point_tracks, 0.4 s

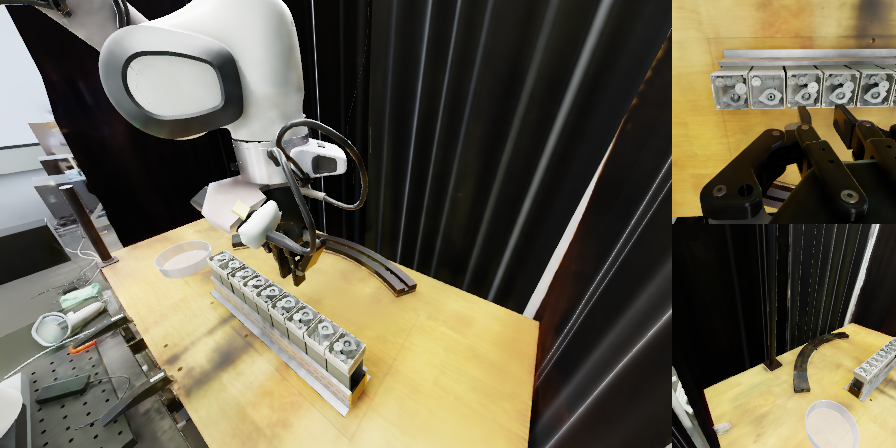R -73 81 404, 3 87 50, -79 -29 54, 27. Camera 501, -2 -87 -48
0: (282.4, 208.1, 0.344)
1: (302.3, 278.8, 0.391)
2: (282.7, 267.5, 0.417)

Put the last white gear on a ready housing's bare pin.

0: (210.1, 155.5, 0.339)
1: (237.7, 234.2, 0.384)
2: (222.3, 225.5, 0.410)
